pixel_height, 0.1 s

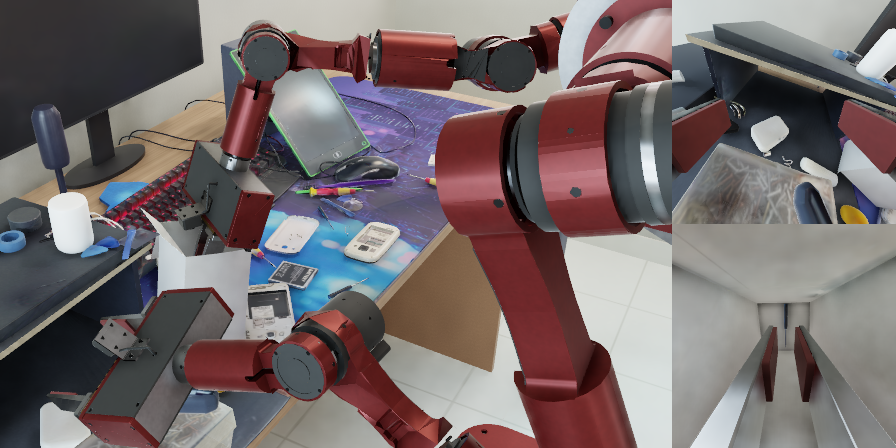R -172 598 870, -31 94 -17, -48 0 88, 14. L -259 570 651, -81 38 45, 36 -28 89, 92. Camera 716, 0 52 85, 100 0 0

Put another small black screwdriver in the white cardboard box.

R203229175500500501499 L088361149
